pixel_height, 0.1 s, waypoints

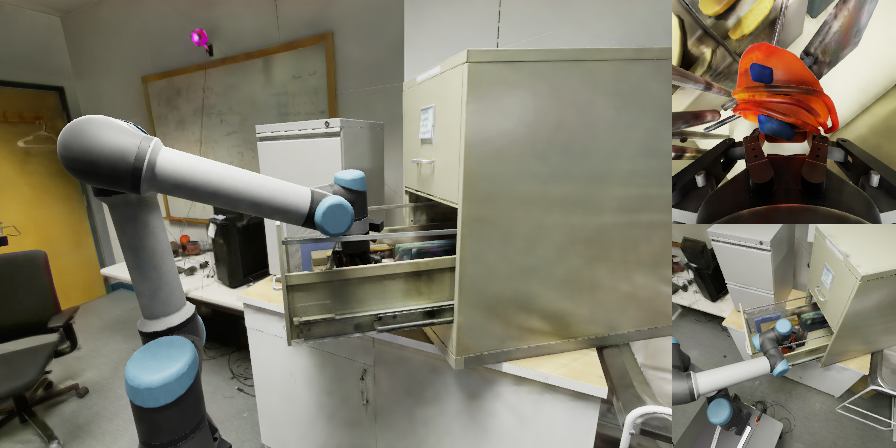R 43 363 821, 5 98 17, 85 5 -53, 54. Camera 592, -1 24 97, 100 5 0

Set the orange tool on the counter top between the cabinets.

R361276249491484501460
